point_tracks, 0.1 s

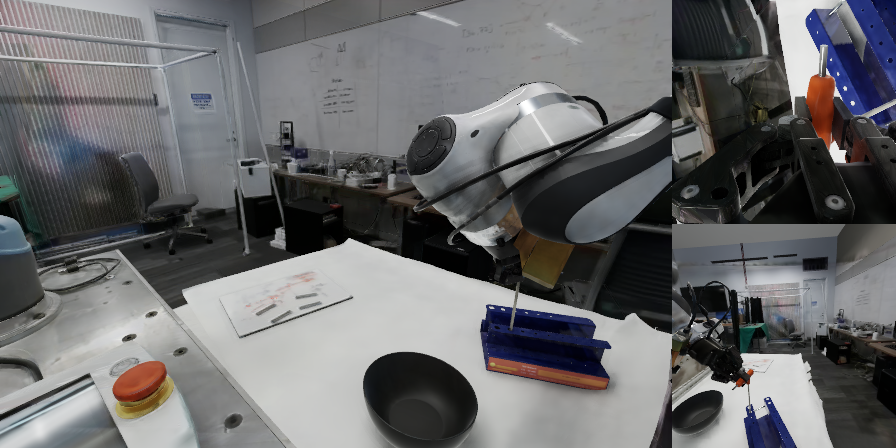R 333 67 556, 68 45 58, -51 86 -6, 21. Camera 472, -2 -95 -32
0: (506.5, 233.4, 0.487)
1: (539.4, 253.5, 0.557)
2: (528.0, 274.5, 0.555)

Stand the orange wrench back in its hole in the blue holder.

0: (504.8, 235.7, 0.488)
1: (535.4, 260.6, 0.558)
2: (529.7, 270.9, 0.557)
